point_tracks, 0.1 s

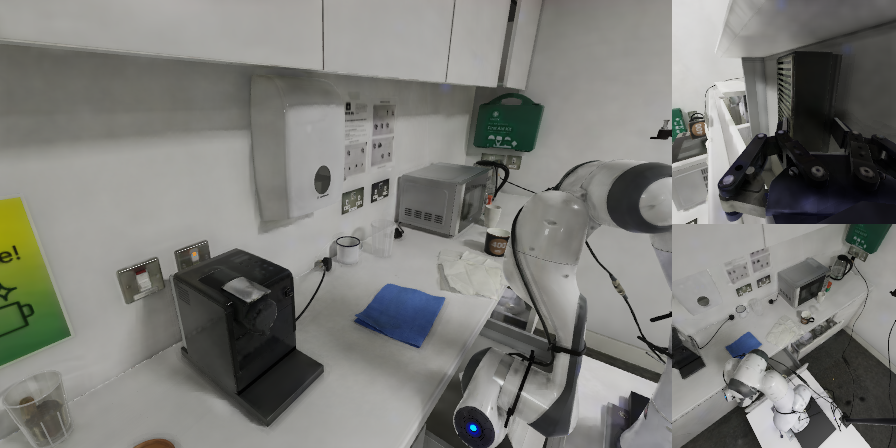R 435 451 841, 56 27 78, -36 93 -7, 59. Camera 590, 0 -93 -36
0: (495.4, 405.9, 0.747)
1: (508.3, 383.4, 0.844)
2: (498.6, 412.7, 0.839)

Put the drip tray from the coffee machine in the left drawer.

0: (493.8, 410.4, 0.753)
1: (503.0, 393.0, 0.850)
2: (498.5, 407.2, 0.848)
